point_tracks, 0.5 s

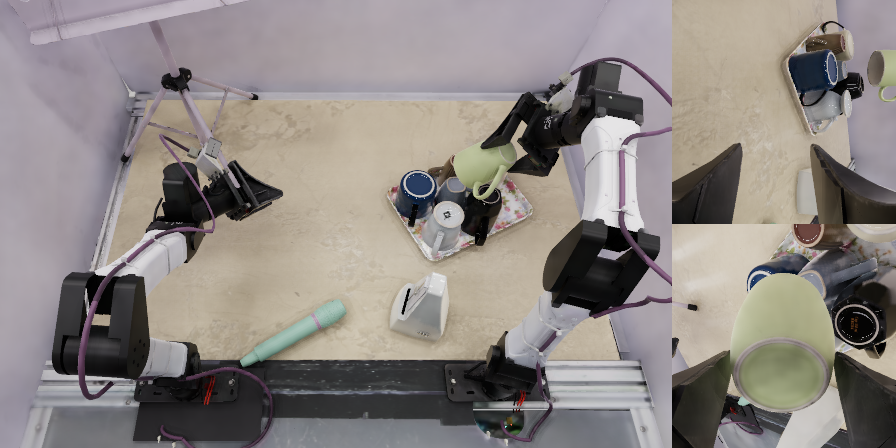R 324 -137 907, -41 -4 91, 76 53 36, 73. L -136 -58 953, 68 -41 60, 53 -29 -80, 47. Camera 966, 0 -47 -88
0: (552.3, 147.3, 0.797)
1: (486.0, 139.9, 0.890)
2: (516.0, 167.6, 0.923)
10: (221.4, 219.1, 0.881)
11: (276.8, 190.0, 0.926)
12: (263.4, 201.0, 0.980)

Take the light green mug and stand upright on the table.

0: (522.8, 154.0, 0.789)
1: (457.0, 137.3, 0.855)
2: (466.5, 154.2, 0.891)
10: (230.3, 209.5, 0.871)
11: (288.6, 180.3, 0.898)
12: (279.9, 193.3, 0.957)
